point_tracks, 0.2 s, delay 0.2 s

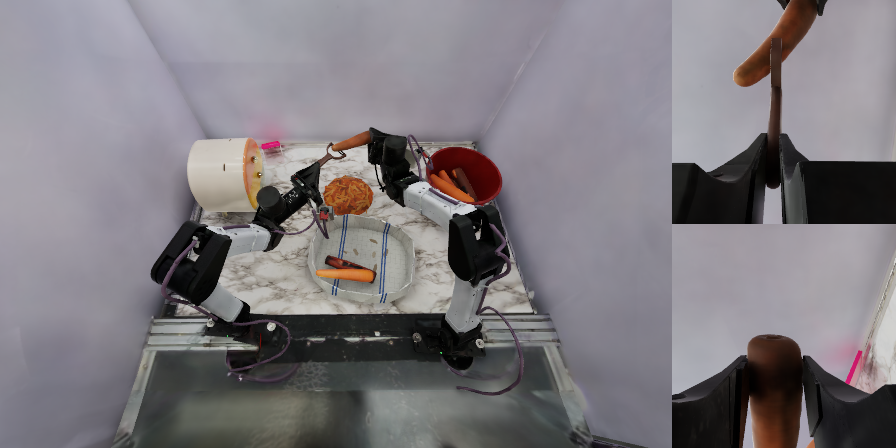R 119 -276 849, 0 -77 64, -7 63 77, 39. L -53 -162 782, 75 -64 19, 14 43 89, 10. Camera 853, 0 -49 -87
0: (377.2, 160.5, 0.773)
1: (375.1, 128.6, 0.826)
2: (371.8, 145.1, 0.872)
10: (285.7, 193.6, 0.759)
11: (318.9, 171.6, 0.795)
12: (316.9, 165.3, 0.769)

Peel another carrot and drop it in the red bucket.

0: (377.1, 160.5, 0.773)
1: (373.9, 134.2, 0.842)
2: (372.8, 139.8, 0.857)
10: (279.2, 199.1, 0.755)
11: (312.7, 175.1, 0.781)
12: (311.0, 171.2, 0.763)
